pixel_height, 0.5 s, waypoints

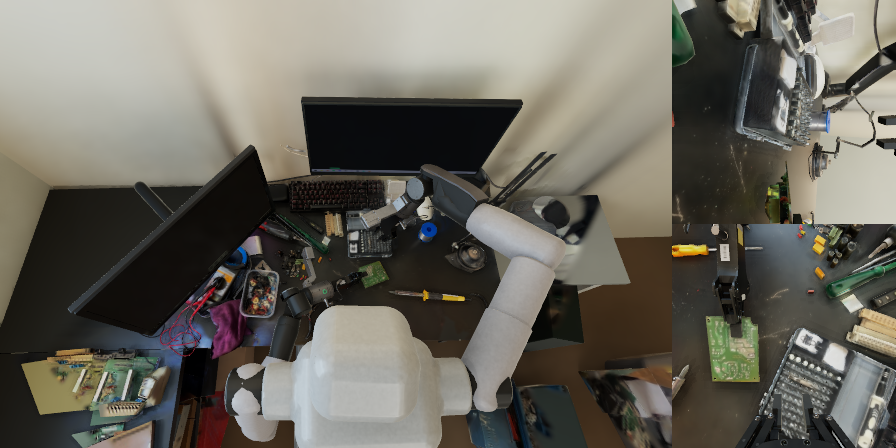R 128 1049 428, -38 90 -19, -43 0 90, 18. L 87 1140 323, 84 37 41, 33 -93 16, 4. Camera 1192, -1 91 41, 100 1 0

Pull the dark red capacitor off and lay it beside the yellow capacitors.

R378236143500499500501 L364275050499500503496
